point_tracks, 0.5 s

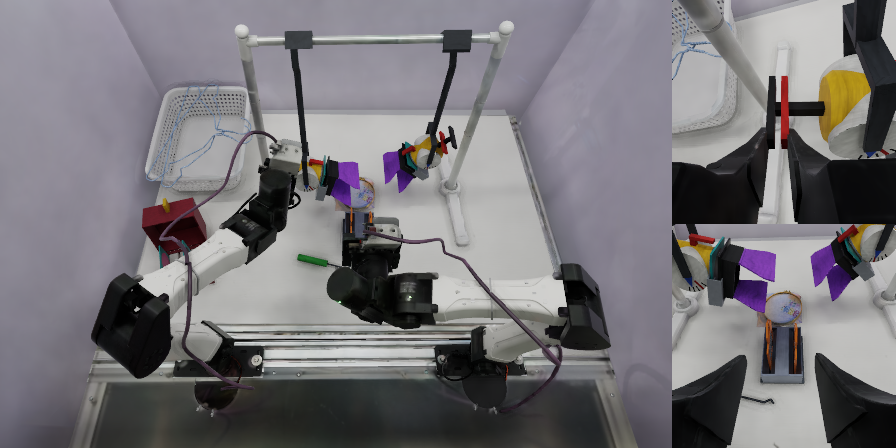R 66 22 804, 1 -80 60, 100 1 0, 57. L -136 -112 918, -2 -70 71, 97 15 18, 17. Camera 956, 0 -50 -87
0: (371.0, 286.9, 0.732)
1: (349.5, 234.4, 0.804)
2: (387.0, 234.6, 0.804)
10: (273.3, 210.7, 0.832)
11: (286.0, 177.5, 0.921)
12: (270.3, 174.8, 0.914)

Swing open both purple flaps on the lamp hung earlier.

0: (371.2, 286.9, 0.732)
1: (349.7, 234.4, 0.804)
2: (386.8, 234.6, 0.804)
10: (278.8, 198.9, 0.867)
11: (283.7, 163.7, 0.947)
12: (276.3, 160.6, 0.937)
